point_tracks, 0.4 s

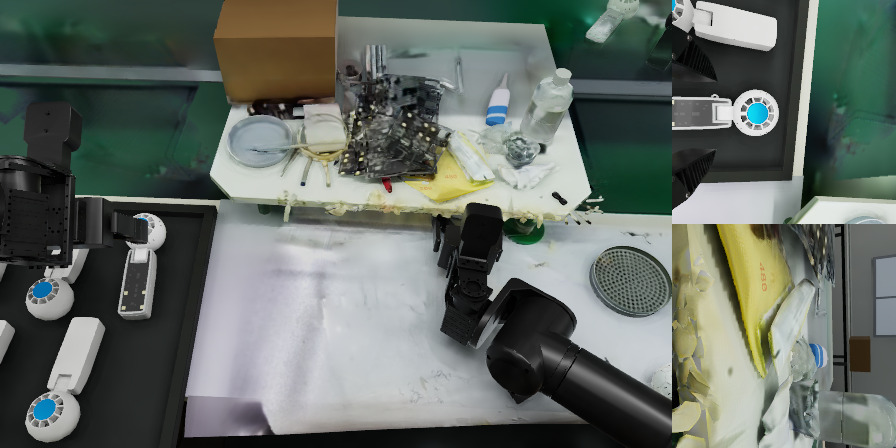R 220 -39 882, 17 -67 72, 98 15 -10, 58. L -302 16 721, 0 13 99, 100 -3 1, 58. Camera 743, 0 -54 -84
0: (467.4, 251.0, 0.795)
1: (443.5, 197.3, 0.886)
2: (490.2, 203.9, 0.878)
10: (73.5, 224.1, 0.602)
11: (144.7, 234.7, 0.721)
12: (88.1, 236.5, 0.720)

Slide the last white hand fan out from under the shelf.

0: (467.3, 250.9, 0.795)
1: (455.4, 199.0, 0.884)
2: (477.8, 202.1, 0.880)
10: (73.4, 224.1, 0.602)
11: (144.9, 234.7, 0.721)
12: (87.8, 236.5, 0.720)
